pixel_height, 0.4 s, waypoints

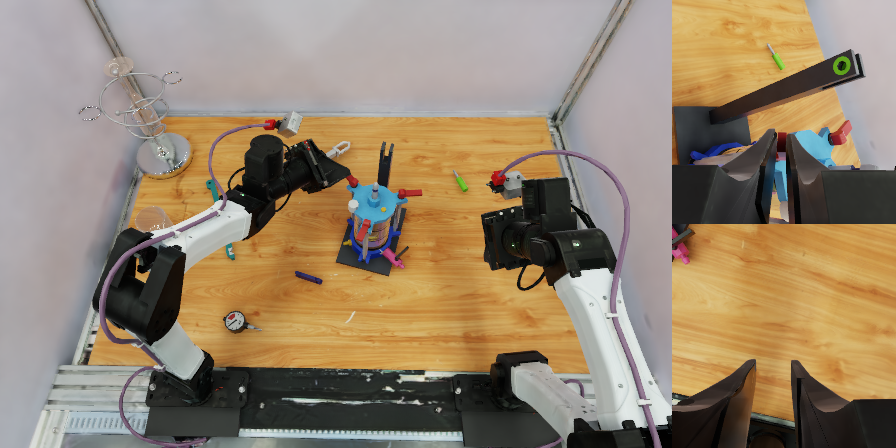R 284 761 377, -14 82 56, 97 0 24, 26. L -2 749 565, 73 23 65, 56 -74 -36, 6. Camera 962, -2 86 50, 100 2 0

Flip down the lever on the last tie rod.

R496253201500500500499 L340169213472505448494
